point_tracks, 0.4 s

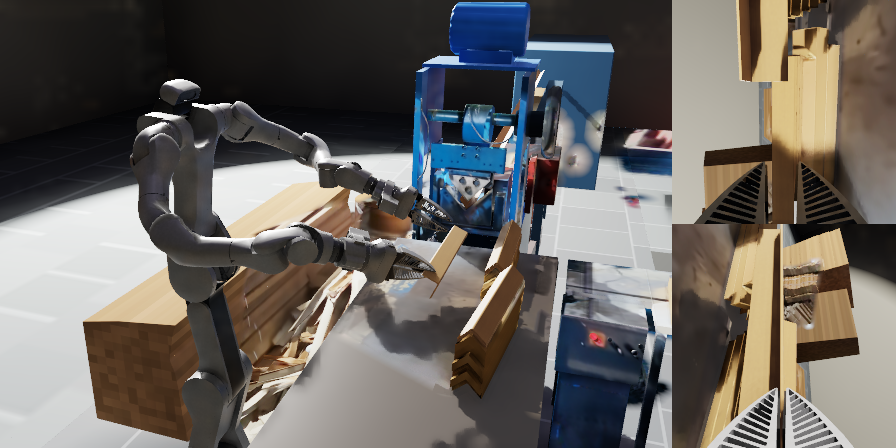R 223 111 1564, 91 21 36, 36 -82 -44, 4. L 331 -2 1965, 88 45 -16, -35 83 43, 26. Base. Camera 840, 0 -94 -34
0: (384.7, 260.9, 1.521)
1: (426.7, 274.2, 1.570)
2: (430.9, 266.4, 1.559)
10: (410.2, 205.6, 1.984)
11: (442.7, 229.6, 1.975)
12: (449.0, 217.1, 1.956)
base: (0.000, 0.000, 0.000)

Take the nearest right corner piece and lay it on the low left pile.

0: (400.0, 246.9, 1.624)
1: (438.8, 259.1, 1.673)
2: (442.3, 252.9, 1.665)
10: (404.0, 198.0, 1.925)
11: (436.4, 224.0, 1.919)
12: (443.6, 211.1, 1.898)
base: (0.000, 0.000, 0.001)
